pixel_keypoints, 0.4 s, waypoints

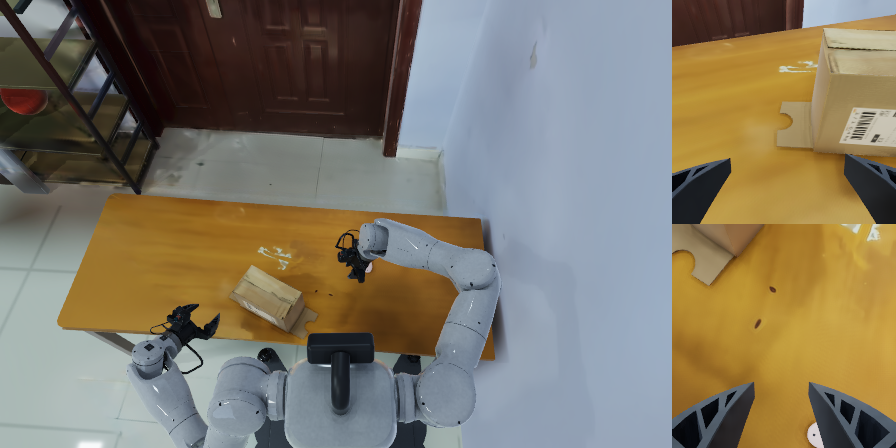R 50 157 1402, -32 48 82, -13 -88 46, 37. L -419 284 1340, 35 -35 87, 91 34 -22, 89. Camera 1424, -1 -51 -86

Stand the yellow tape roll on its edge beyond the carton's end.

R550537521548572524543545526 L346663499386641498356620499
